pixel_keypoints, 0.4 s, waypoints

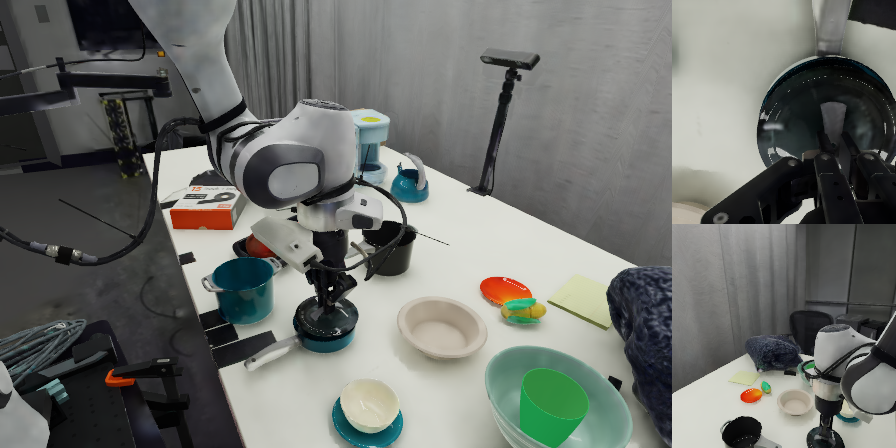R -17 142 706, -1 88 47, -62 -37 69, 12. Camera 519, 0 -88 -47

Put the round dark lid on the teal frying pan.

R487539498491630504484621493
